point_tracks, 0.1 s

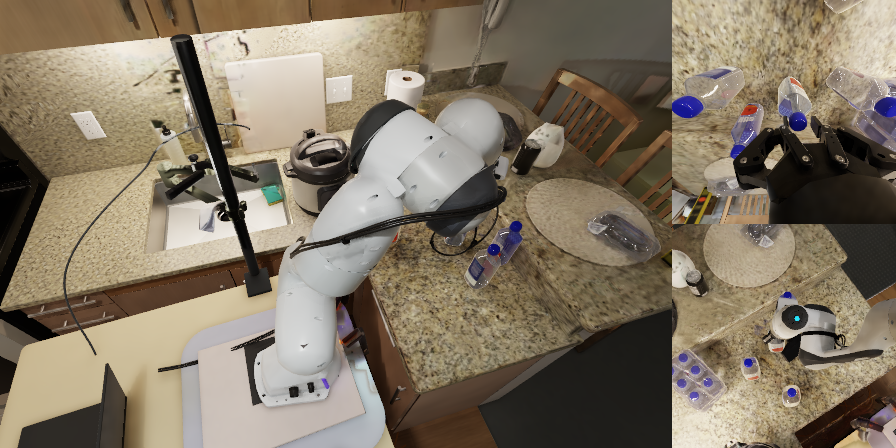R 411 -61 1060, 23 55 81, -39 -71 59, 44. Camera 827, 0 -65 -76
0: (470.2, 179.9, 0.963)
1: (473.0, 211.7, 1.041)
2: (460.3, 198.0, 1.079)

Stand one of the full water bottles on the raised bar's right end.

0: (469.7, 180.5, 0.962)
1: (472.3, 211.7, 1.041)
2: (460.7, 199.2, 1.075)
